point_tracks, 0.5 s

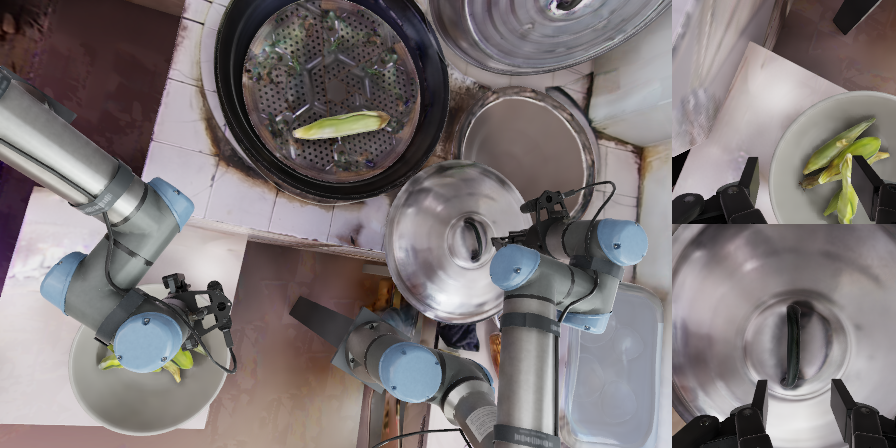R 391 34 985, -26 1 97, 93 -29 25, 45. L -295 161 854, -15 1 99, 26 97 3, 64. Camera 1030, 31 -6 -95
0: (541.8, 239.9, 0.869)
1: (492.7, 242.9, 0.977)
2: (515.7, 234.7, 0.993)
10: (176.7, 315.5, 0.736)
11: (195.2, 323.6, 0.855)
12: (184.0, 283.7, 0.853)

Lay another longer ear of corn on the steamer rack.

0: (541.8, 239.8, 0.869)
1: (492.8, 242.8, 0.977)
2: (515.6, 234.7, 0.993)
10: (129.3, 368.0, 0.781)
11: (152.8, 373.8, 0.901)
12: (138.5, 326.5, 0.897)
